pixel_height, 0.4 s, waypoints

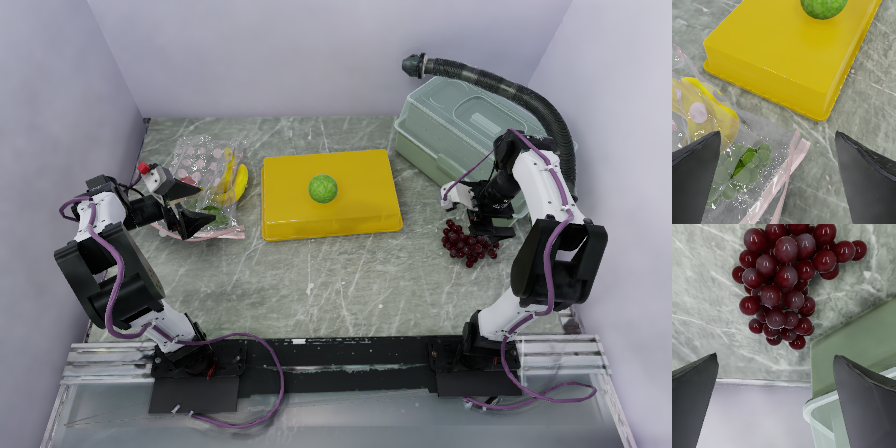R 360 808 482, -18 98 -3, -6 2 100, 87. L -292 772 510, 83 19 53, 55 -2 -84, 87. Camera 942, 1 86 51, 100 -1 0

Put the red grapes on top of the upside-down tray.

R474245034501504492501 L202203170500500500501
